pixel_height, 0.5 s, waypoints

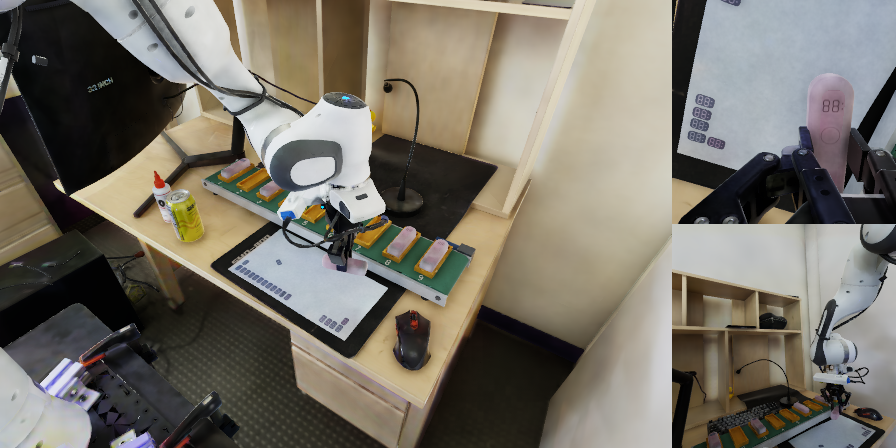R 13 562 554, 0 100 0, 31 0 95, 30. Camera 632, -1 64 77, 100 1 0

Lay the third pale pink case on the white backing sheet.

R345286044500533500470
